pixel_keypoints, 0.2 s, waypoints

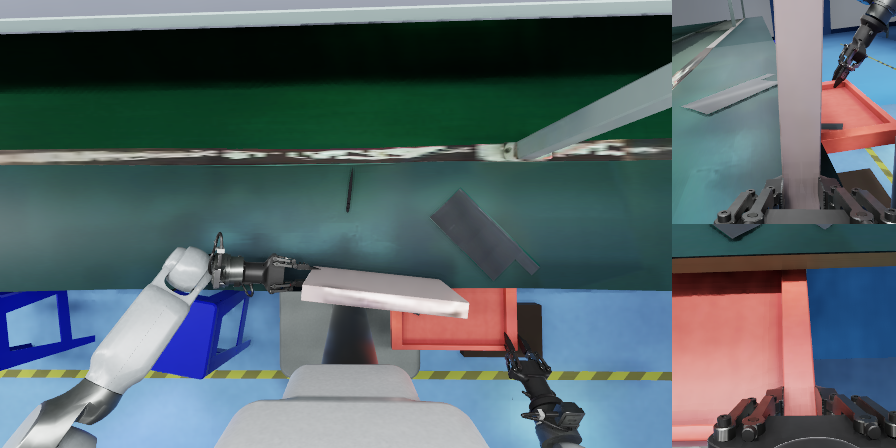R 458 292 864, 2 -57 82, 100 -1 -3, 28. L -50 125 808, 95 8 29, -10 99 6, 30. Camera 849, -4 -2 -100

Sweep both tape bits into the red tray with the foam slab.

R696733501671668501678668502 L430574502480584501480572503
